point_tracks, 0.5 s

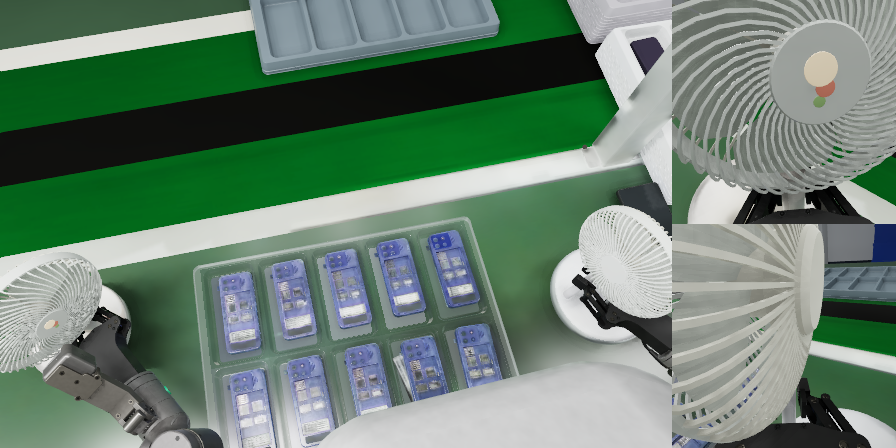R 358 75 790, -72 -61 33, 70 -61 37, 18. L -355 126 759, -70 -59 41, 67 -73 8, 19. Camera 887, 0 -39 -92
0: (661.8, 333.0, 0.750)
1: (578.4, 284.9, 0.782)
2: (592.5, 267.5, 0.797)
10: (125.3, 377.0, 0.710)
11: (88.2, 305.1, 0.760)
12: (68.2, 326.2, 0.757)

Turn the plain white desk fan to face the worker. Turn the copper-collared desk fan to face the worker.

0: (667.4, 332.8, 0.771)
1: (582.1, 296.5, 0.798)
2: (586.7, 285.7, 0.807)
10: (149.7, 371.1, 0.737)
11: (95.9, 316.8, 0.781)
12: (87.2, 329.2, 0.778)
